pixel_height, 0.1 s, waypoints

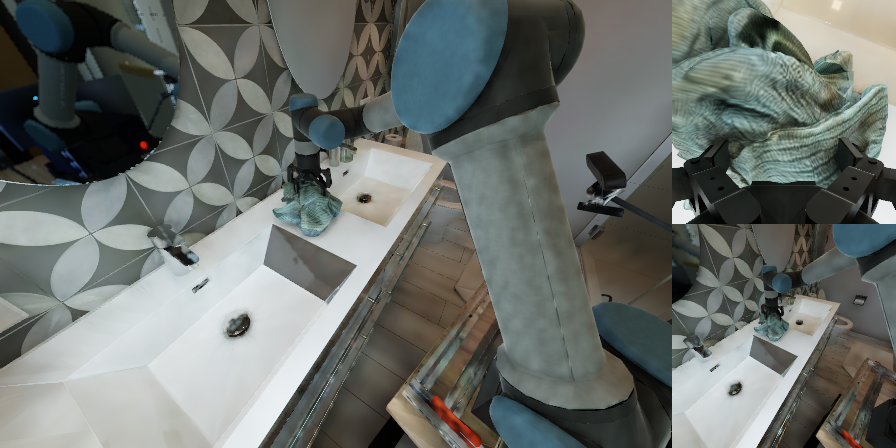R -84 455 692, 0 100 0, 97 0 -25, 85. Camera 527, 0 65 76, 100 -1 0

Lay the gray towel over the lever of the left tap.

R311195065500499500500
